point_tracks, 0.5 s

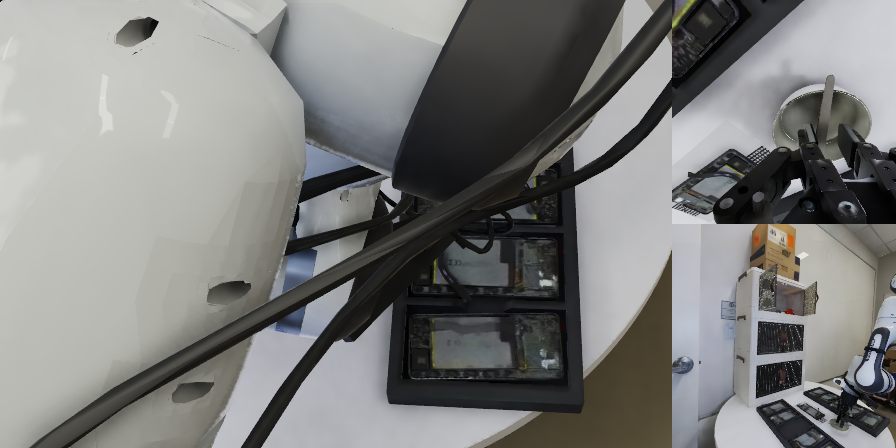R -35 53 966, -9 36 93, -69 64 -32, 26. Camera 864, -12 -54 -83
0: (309.9, 234.3, 0.855)
1: (317.7, 260.1, 0.973)
2: (286.0, 289.9, 0.959)

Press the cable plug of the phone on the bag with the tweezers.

0: (310.1, 235.1, 0.863)
1: (317.1, 259.9, 0.982)
2: (285.6, 288.8, 0.967)
